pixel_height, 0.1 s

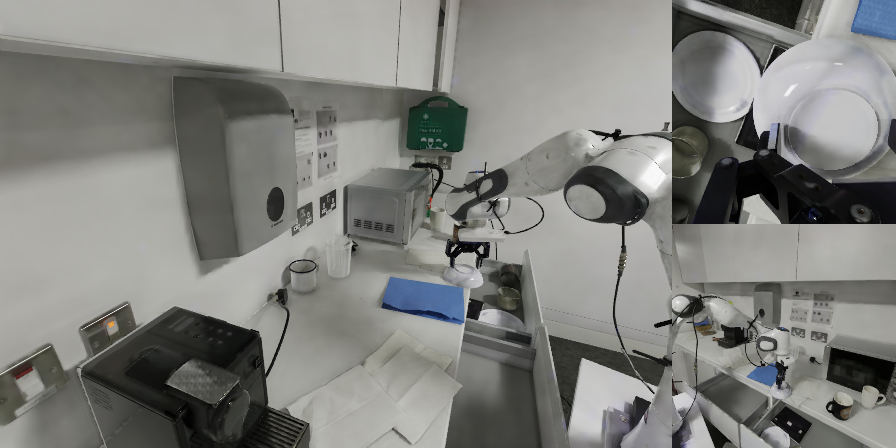R 453 556 1022, 0 100 0, -100 0 9, 82. Camera 601, 0 36 93, 100 1 0

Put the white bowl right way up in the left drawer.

R466265057499500500499
